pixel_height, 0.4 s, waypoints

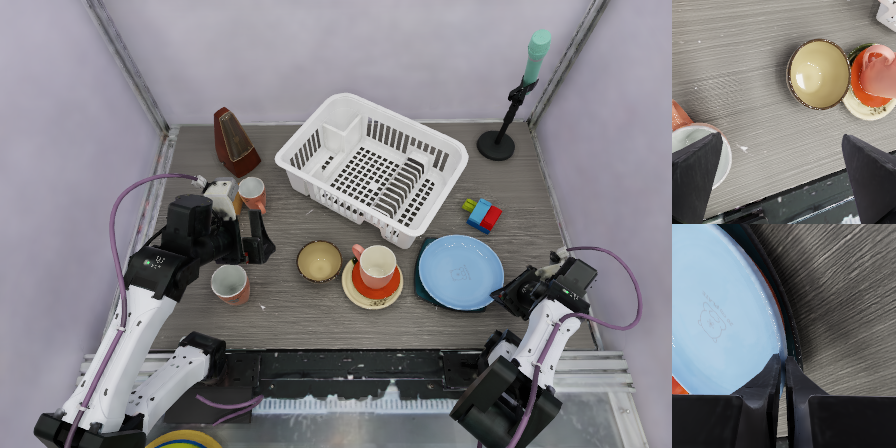R 354 904 327, -7 82 56, 66 46 -59, 5. L -188 738 378, 36 67 65, 93 -31 -20, 89. Camera 966, -2 87 50, 100 2 0

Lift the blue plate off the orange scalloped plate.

R504288100501500499495 L251244227
